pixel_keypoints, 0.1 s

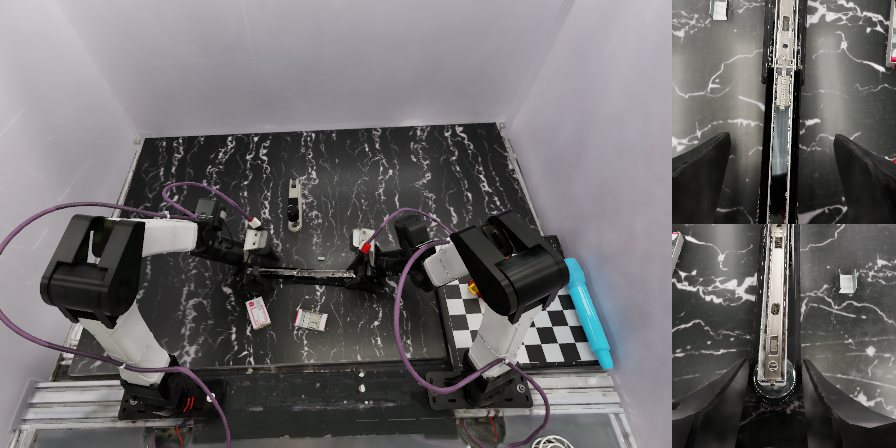R 31 124 892, -91 18 37, 7 -83 56, 36. L -149 111 896, 88 29 38, -3 82 -58, 73. Camera 835, -2 -55 -84

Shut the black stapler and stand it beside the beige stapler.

R563569500513584511514573489 L373547492420598491427541495
